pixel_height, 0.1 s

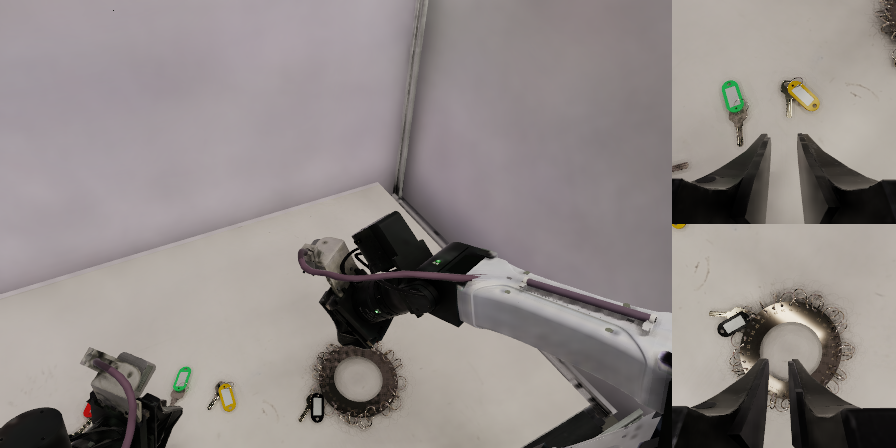R 16 567 388, -59 75 30, 46 0 89, 16. L -238 600 286, 34 35 87, 93 0 -36, 18. Camera 714, 0 66 75, 100 0 0

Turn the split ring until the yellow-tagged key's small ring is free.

R345332148500500500499 L168413112498502500499
